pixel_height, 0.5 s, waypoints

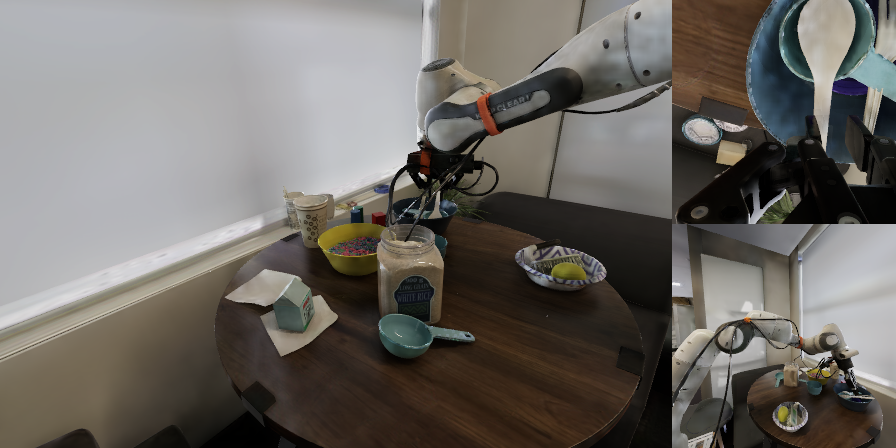R 247 301 868, 12 93 34, -94 0 33, 26. Camera 393, -3 38 92, 100 8 0

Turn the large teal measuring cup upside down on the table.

R432195123487504504501
